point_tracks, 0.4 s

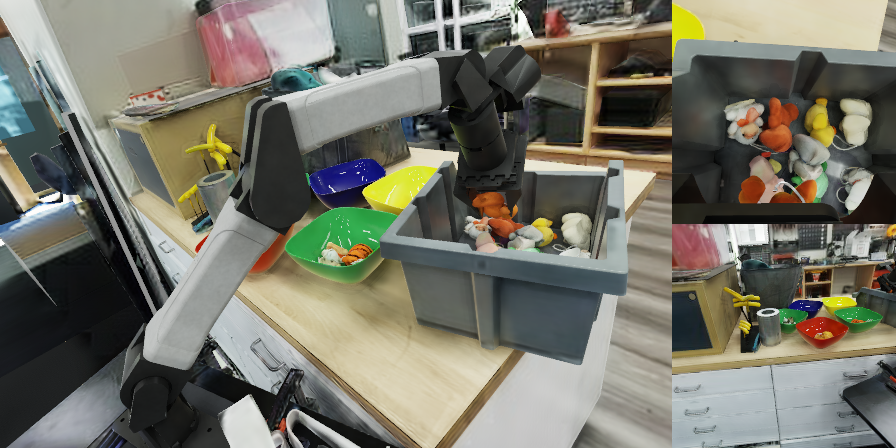R 256 -23 595, 50 45 74, 82 3 -57, 45. Camera 437, -22 -86 -46
0: (477.6, 168.8, 0.506)
1: (473.2, 209.9, 0.614)
2: (515.7, 210.1, 0.576)

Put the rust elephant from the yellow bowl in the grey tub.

0: (485.3, 198.7, 0.521)
1: (476.7, 236.4, 0.627)
2: (515.2, 239.8, 0.594)
